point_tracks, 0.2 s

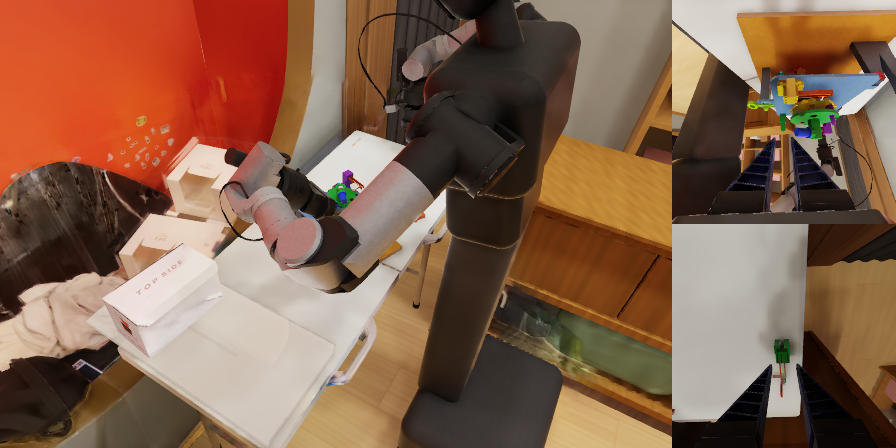R 269 -276 1610, 0 73 68, 54 -57 62, 36. L 3 -40 1132, 55 22 80, -62 -54 57, 24. Camera 942, 0 -73 -68
0: (418.9, 111.5, 1.528)
1: (411.2, 146.9, 1.592)
2: (418.4, 139.2, 1.627)
10: (306.9, 193.6, 1.035)
11: (331.5, 202.5, 1.144)
12: (342.9, 212.0, 1.119)

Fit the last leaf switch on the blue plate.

0: (418.8, 112.1, 1.529)
1: (411.0, 147.6, 1.592)
2: (418.2, 139.8, 1.628)
10: (306.9, 193.7, 1.035)
11: (331.5, 202.6, 1.144)
12: (343.0, 212.1, 1.119)
